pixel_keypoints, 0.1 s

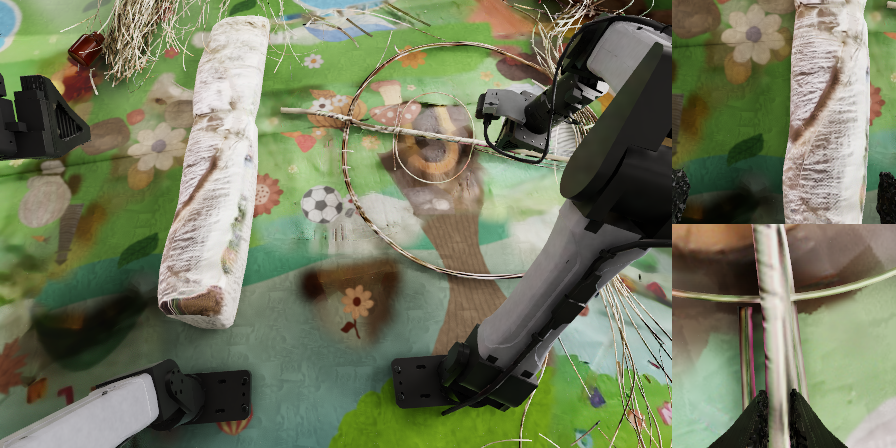R 327 -156 643, -17 25 95, 30 -91 29, 13. L -307 -91 332, -1 -11 99, 100 -8 0, 94. Camera 579, -3 -36 -93

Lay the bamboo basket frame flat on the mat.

R713330500663389502665377497 L093324500
